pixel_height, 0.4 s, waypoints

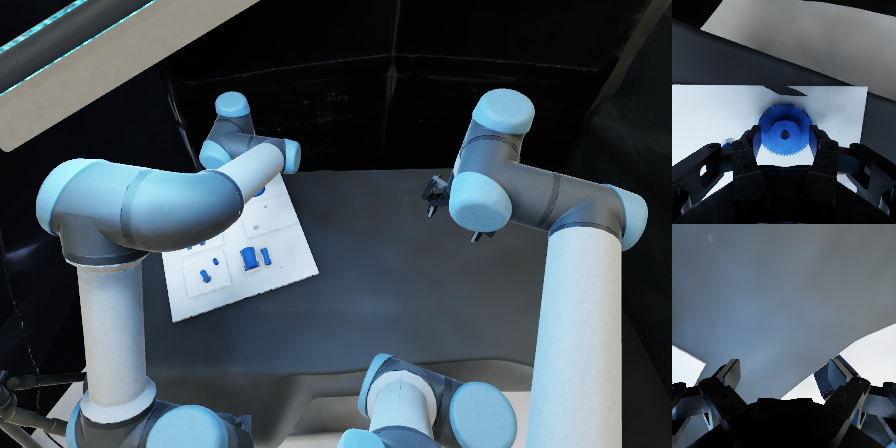R 226 668 434, -1 100 1, 80 1 -61, 85. L -251 938 764, -1 100 0, 93 0 36, 48. Camera 982, 0 84 55, 100 0 0

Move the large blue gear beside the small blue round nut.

R453224313500500500501 L253182038500500500501
